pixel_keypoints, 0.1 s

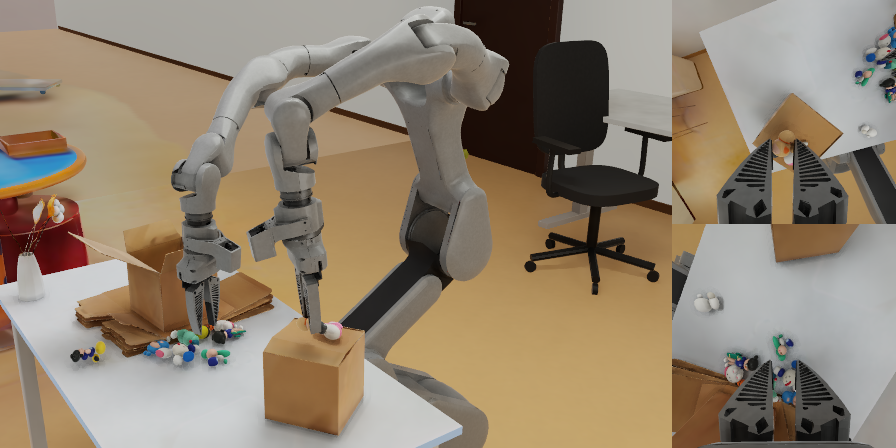R -290 220 1743, -1 94 34, -49 29 -82, 42. L -46 182 1488, 10 93 35, -29 -31 91, 38. Base. Camera 897, 0 -94 -34

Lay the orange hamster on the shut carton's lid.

R369579501381644503363662499 L468573501472651499480668503 B500500500
